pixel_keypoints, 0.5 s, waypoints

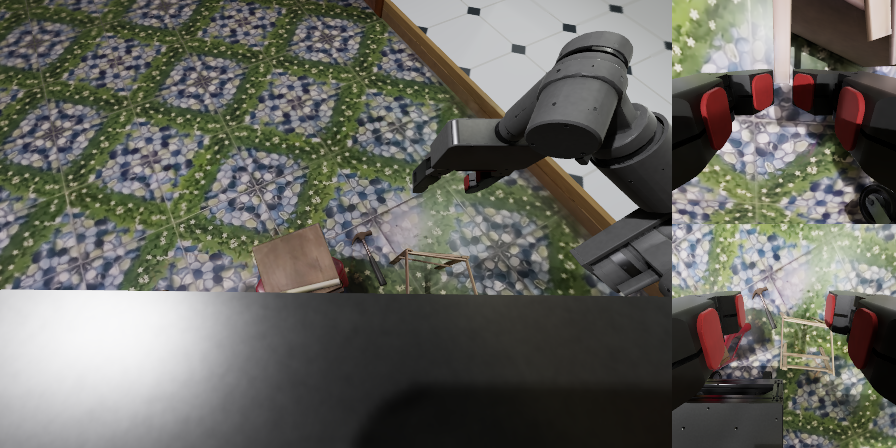R 262 -95 773, 0 16 99, 100 1 0, 106. L -698 538 927, -4 39 92, 87 -43 22, 8. Base. Camera 957, 1 -43 -90

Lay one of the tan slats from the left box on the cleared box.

R627417500583441500632442500 L230784499264772498257777500 B500500500
